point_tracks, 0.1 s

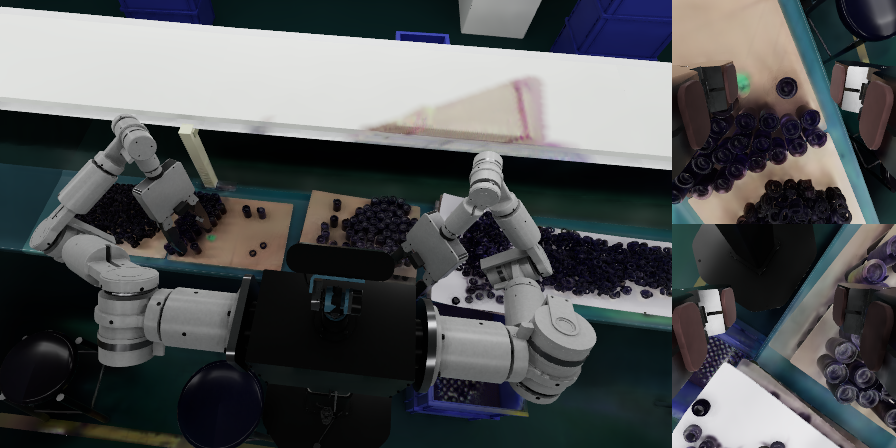R 204 178 1232, -29 54 79, -43 -81 40, 101. L -480 43 1332, 11 64 76, -53 69 -50, 101. Camera 1309, 2 -48 -88
0: (418.9, 263.3, 1.137)
1: (411.4, 298.4, 1.208)
2: (392.0, 264.7, 1.256)
10: (178.8, 213.2, 1.240)
11: (180.4, 249.6, 1.302)
12: (205.9, 224.3, 1.362)

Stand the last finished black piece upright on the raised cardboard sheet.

0: (438.5, 271.3, 1.125)
1: (433.1, 306.2, 1.196)
2: (410.0, 273.4, 1.244)
10: (175.1, 214.9, 1.236)
11: (176.9, 251.3, 1.298)
12: (202.5, 225.9, 1.358)
